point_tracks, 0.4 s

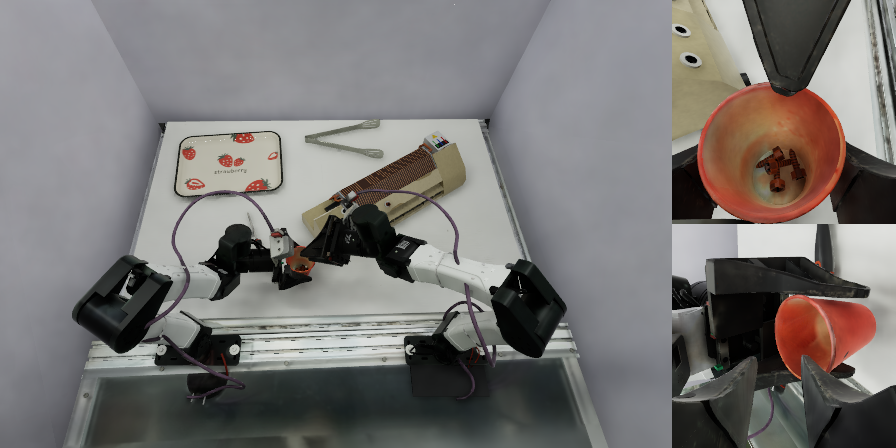R -63 70 881, -84 -5 54, 50 33 80, 33. L -76 105 944, 96 0 29, 16 85 -50, 66. Camera 958, 3 -50 -86
0: (353.2, 258.6, 0.816)
1: (303.3, 250.2, 0.859)
2: (315.7, 256.2, 0.902)
10: (258.4, 266.8, 0.909)
11: (308.1, 280.7, 0.923)
12: (304.3, 250.3, 0.966)

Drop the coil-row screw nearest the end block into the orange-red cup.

0: (367.3, 249.6, 0.822)
1: (327.5, 232.6, 0.898)
2: (344.2, 235.5, 0.932)
10: (258.7, 266.6, 0.910)
11: (307.8, 276.0, 0.930)
12: (305.2, 254.7, 0.960)
